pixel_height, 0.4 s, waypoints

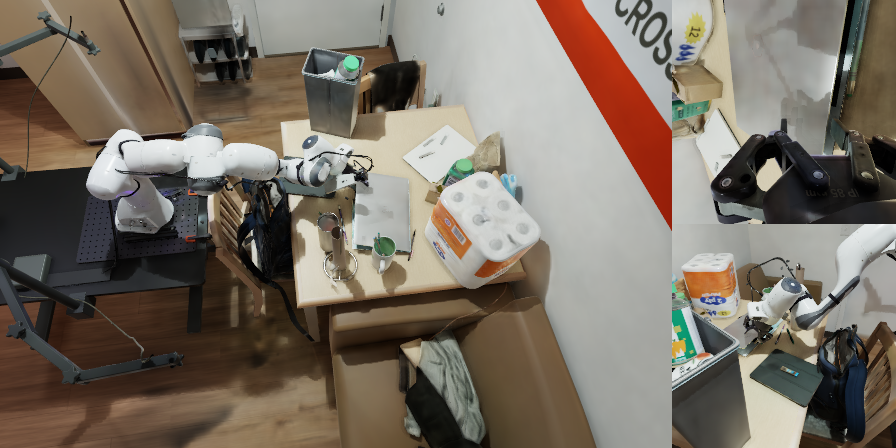R 112 1444 929, 57 82 -2, -82 58 2, 58. Camera 1504, 0 89 46, 100 -1 0

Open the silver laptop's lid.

R365185066500503499499
